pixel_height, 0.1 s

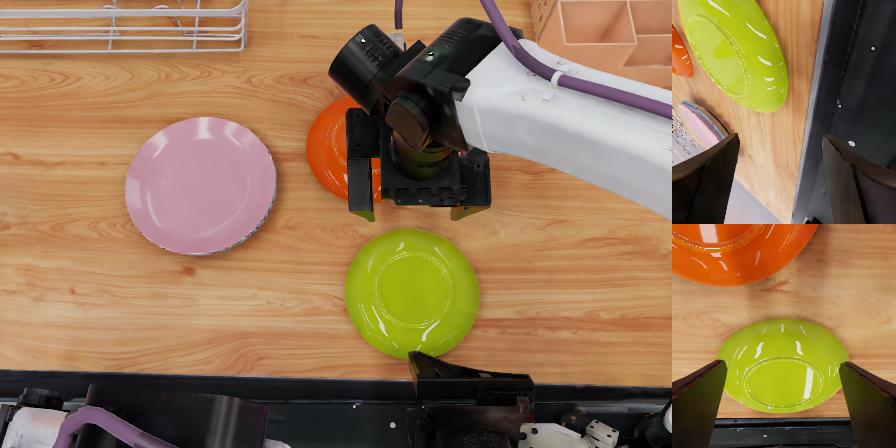R 72 628 252, 1 98 19, 100 -1 0, 84. L 78 642 63, 0 77 64, -2 64 -77, 58. Camera 698, -1 94 35, 100 1 0

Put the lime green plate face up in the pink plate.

R411206070 L424384056503500500501
